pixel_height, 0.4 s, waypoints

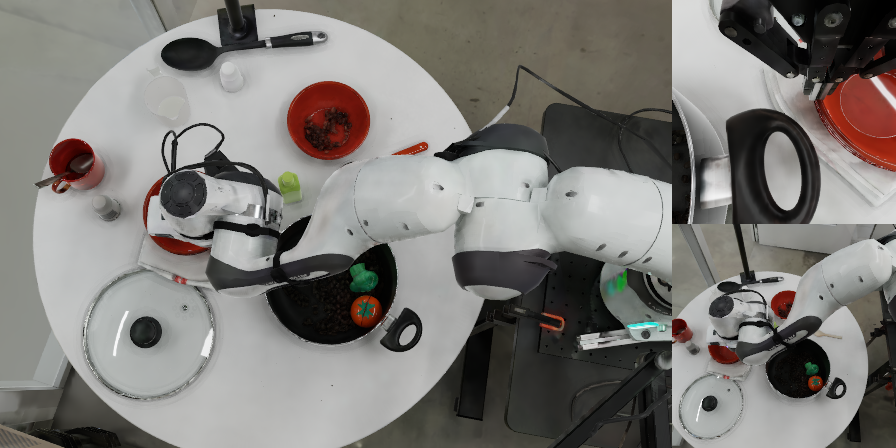R -206 1365 260, 0 100 0, -69 0 73, 4. Camera 1437, 1 98 21, 100 -1 0

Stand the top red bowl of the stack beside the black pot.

R213235110502499502497
